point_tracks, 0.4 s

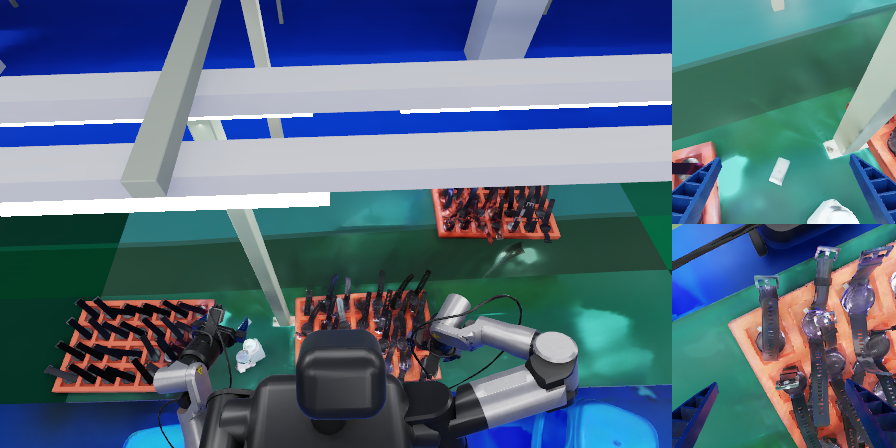R 299 414 1214, 0 60 80, -94 -28 21, 101. L -342 303 1216, 19 -33 92, 97 21 -13, 102. Camera 1409, -2 -55 -84
0: (436.9, 339.0, 1.118)
1: (447.5, 359.1, 1.201)
2: (410.4, 345.8, 1.227)
10: (211.9, 340.8, 1.105)
11: (248.1, 322.4, 1.208)
12: (212.7, 313.3, 1.223)

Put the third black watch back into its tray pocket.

done
